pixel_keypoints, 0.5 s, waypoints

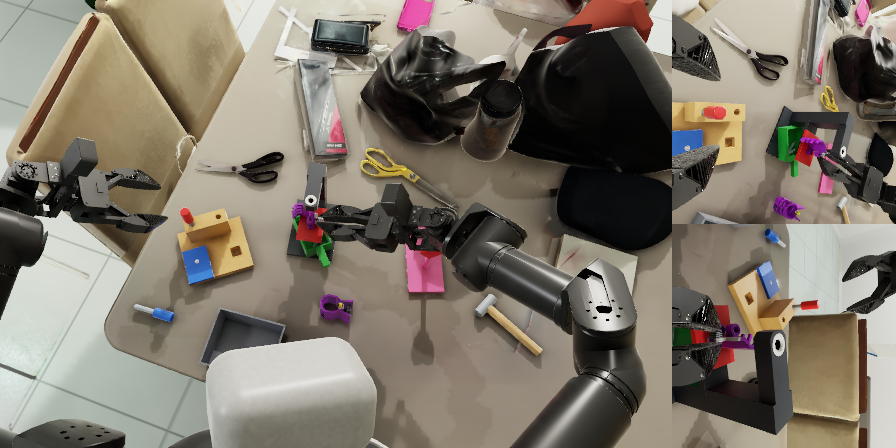R -26 -5 1158, -87 -9 49, 31 -86 40, 10. L -332 -40 1089, 71 6 70, 31 86 -39, 65. Camera 1164, 1 -42 -91

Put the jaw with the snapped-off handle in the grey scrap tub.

R546504491491503493494490490 L264460500331499499323439501
